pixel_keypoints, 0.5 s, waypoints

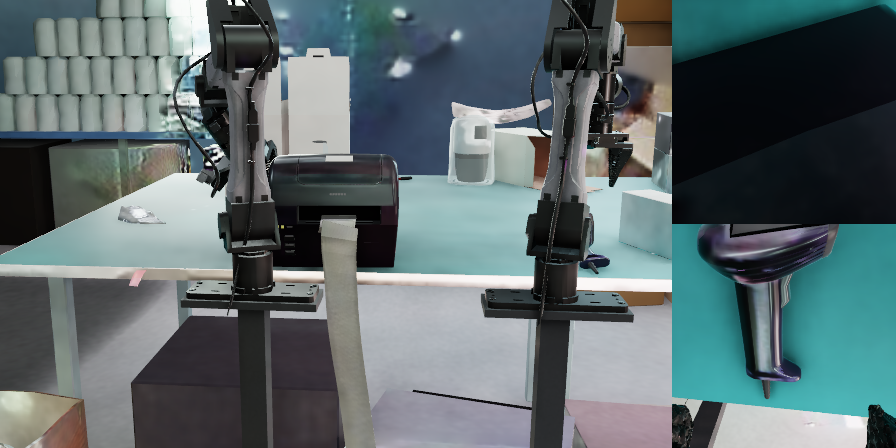R 473 -81 1390, -1 98 20, 100 1 1, 72. L -126 -61 1461, 49 73 49, 11 -60 79, 94. Camera 369, -1 -98 -21

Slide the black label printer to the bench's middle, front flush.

R759337500728435500780435500 L403402498441445500432498503
